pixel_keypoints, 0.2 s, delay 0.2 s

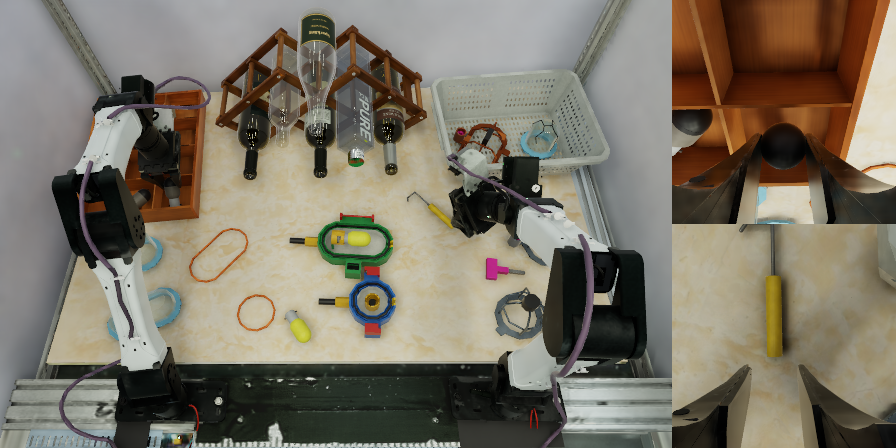R 259 -18 1023, -43 -13 89, 77 -57 28, 33. L -367 -95 1096, 3 30 95, 99 -10 0, 32. Camera 957, -4 -48 -87

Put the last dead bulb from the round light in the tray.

R658495522609493520624475518 L315402500351435500322439500
